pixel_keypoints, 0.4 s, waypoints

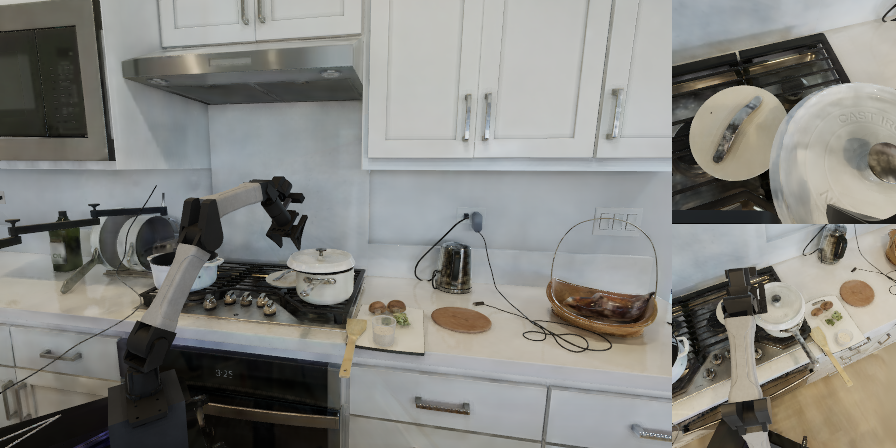R -162 77 1202, 33 61 72, 88 9 -47, 74. Camera 497, 1 -99 -17

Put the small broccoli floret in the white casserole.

R469508417481538421501547397
